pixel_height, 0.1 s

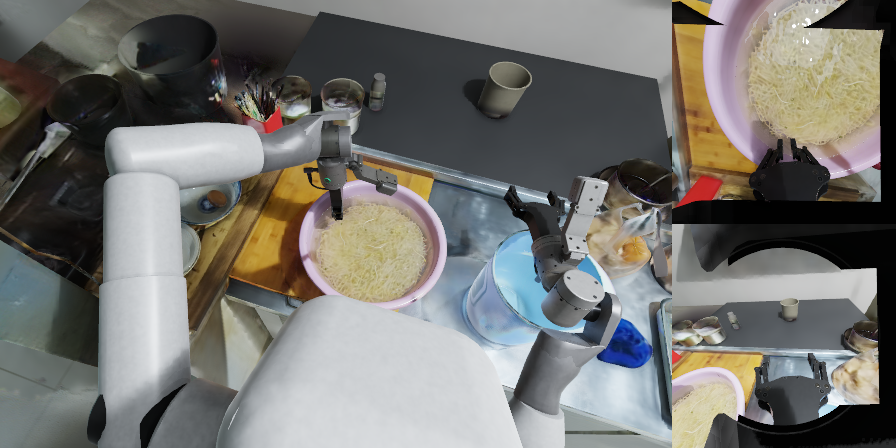R 407 605 420, 15 26 95, 99 1 -16, 72. L 20 766 468, 10 100 0, -3 0 -100, 14. Camera 861, 1 87 50, 100 -1 0

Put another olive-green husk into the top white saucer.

R532194256500500500501 L340215088500500499501
